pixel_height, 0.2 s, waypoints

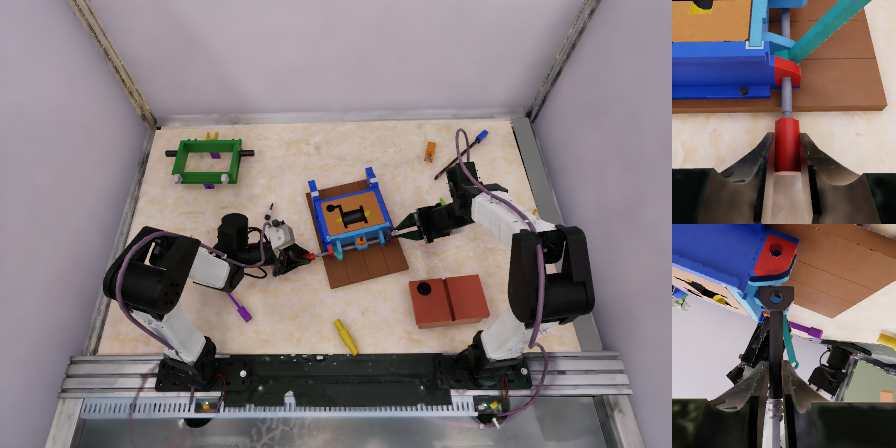R 116 844 452, -65 75 13, 24 37 -90, 10. L -102 909 427, 93 27 23, 25 -2 -97, 18. Camera 945, -3 87 49, 100 3 0

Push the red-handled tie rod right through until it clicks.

R396234086498499499490 L306256036500499500497
